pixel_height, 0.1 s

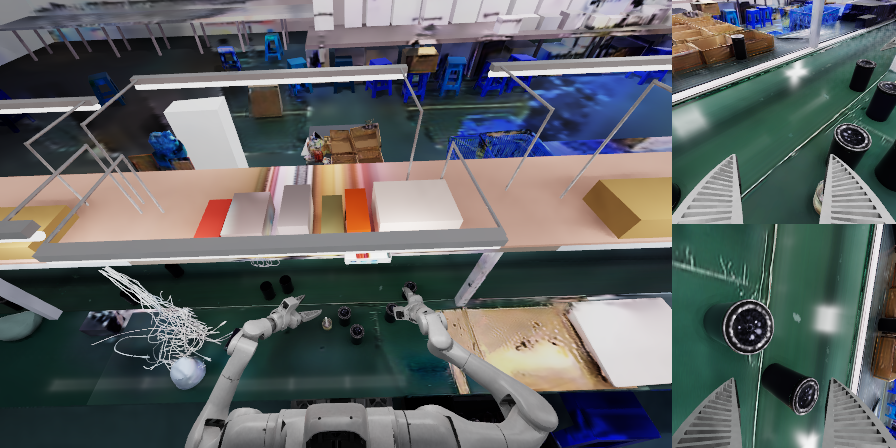R 290 1181 562, -2 78 62, -13 -62 77, 98. L -152 1164 539, 55 59 60, 74 0 -68, 98. Camera 1320, -2 75 66, 100 3 0

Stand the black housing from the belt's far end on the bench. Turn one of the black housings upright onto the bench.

R408300132495512515501 L306300158499500502501
